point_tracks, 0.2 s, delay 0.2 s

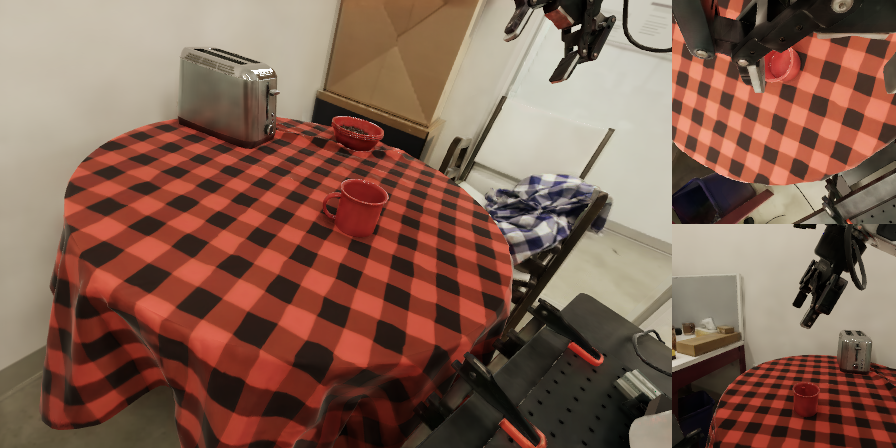R 257 -211 426, -49 87 7, 84 45 30, 88. Camera 345, 22 -81 -54
0: (582.9, -21.9, 0.418)
1: (504.3, 36.9, 0.410)
2: (558.5, 86.6, 0.443)

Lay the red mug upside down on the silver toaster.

0: (530.0, 38.0, 0.503)
1: (460.0, 77.2, 0.490)
2: (514.0, 121.2, 0.501)
